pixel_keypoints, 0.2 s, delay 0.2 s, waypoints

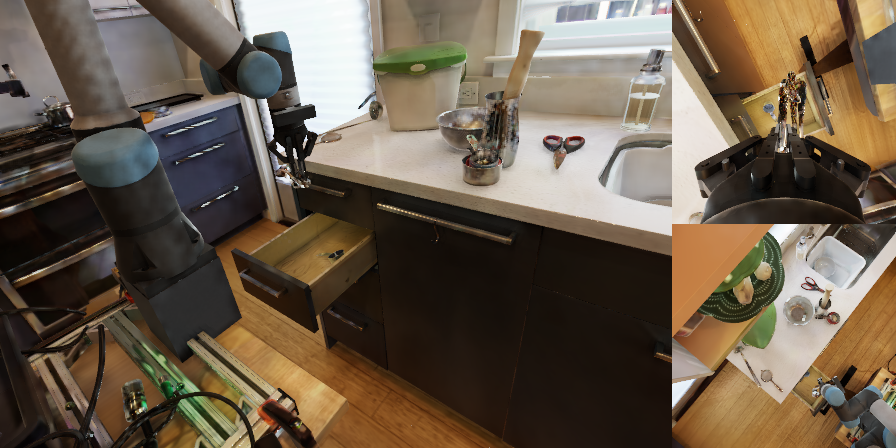R -96 -141 903, 14 85 51, -90 32 -29, 9. Camera 369, -13 -85 -51

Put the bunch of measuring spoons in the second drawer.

R431363482447432481440436483
